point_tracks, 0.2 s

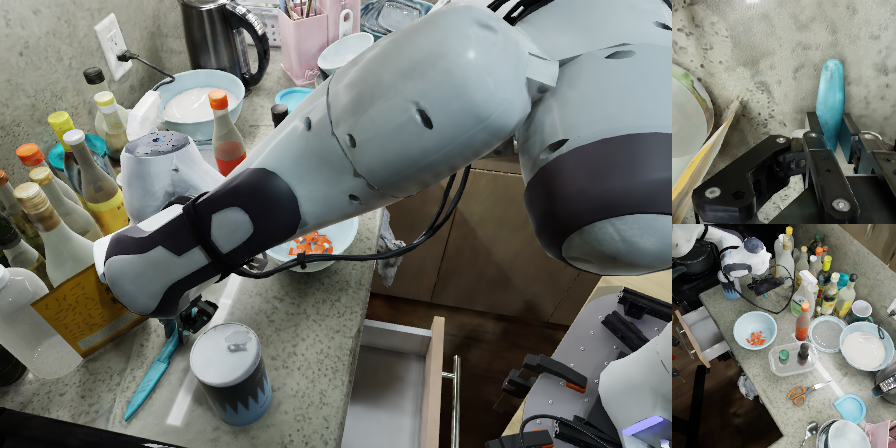R -252 171 720, -15 76 63, 95 29 -12, 20. Camera 666, 0 -67 -74
0: (171.6, 280.5, 0.644)
1: (166.1, 327.8, 0.723)
2: (188.8, 335.9, 0.718)

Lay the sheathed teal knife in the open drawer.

0: (174.7, 251.0, 0.604)
1: (175.7, 306.4, 0.682)
2: (187.1, 311.4, 0.678)
